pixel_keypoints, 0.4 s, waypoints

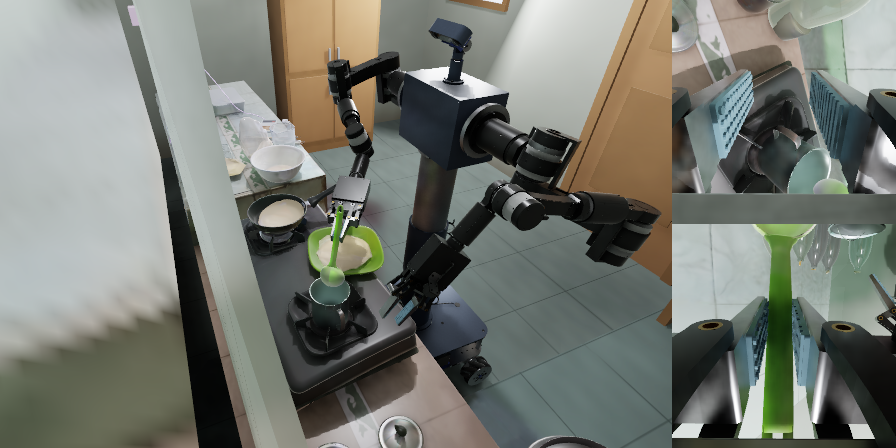R 5 29 1025, -25 74 -63, 97 16 -20, 15. L 128 204 888, -58 76 29, -80 -44 -42, 39. Camera 1057, 0 -80 -59

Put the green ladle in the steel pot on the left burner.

R510492532496540534504542537 L591578498546628497568643500
